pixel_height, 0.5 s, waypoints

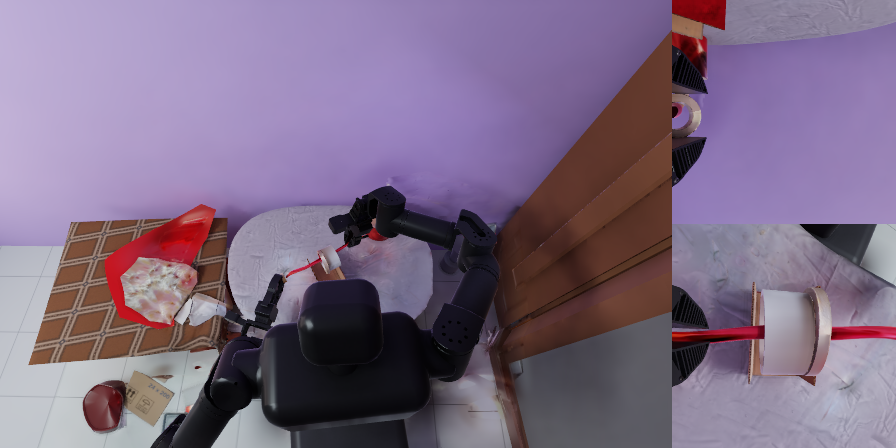R 29 1220 555, -24 96 -14, -49 1 87, 10. L -216 1233 423, 29 2 96, -4 -100 4, 35. Camera 1440, -1 89 46, 100 2 0

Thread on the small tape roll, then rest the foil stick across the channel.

R350242220500500500490 L287275205500500500465
